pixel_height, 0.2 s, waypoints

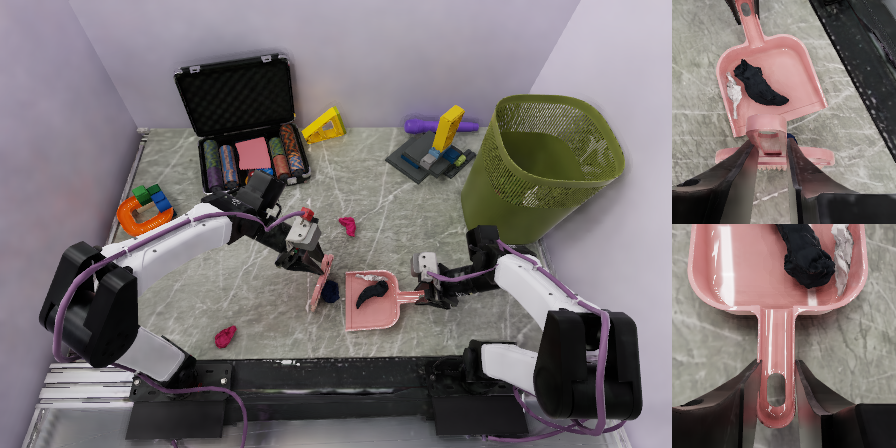R 205 803 296, -77 64 4, 2 -4 100, 26. L -14 696 322, 87 39 -30, -33 3 -94, 22. Camera 858, 2 86 52, 100 -2 0

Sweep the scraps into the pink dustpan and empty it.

R418296054501499500474 L338273155497482503478
